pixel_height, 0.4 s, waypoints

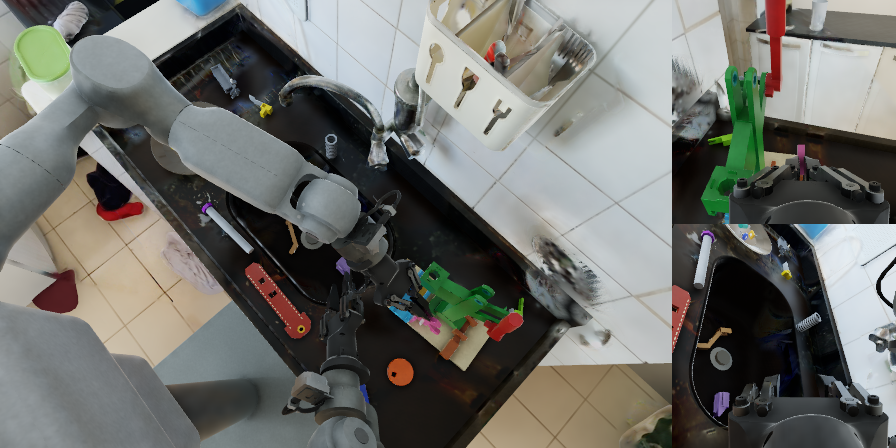R 9 764 157, -1 48 88, 54 -74 41, 43. L 166 739 90, 65 57 -49, -58 -4 -81, 7. Camera 1080, 0 94 34, 100 0 0

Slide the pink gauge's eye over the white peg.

R340283316500500500501 L417325299507509503493
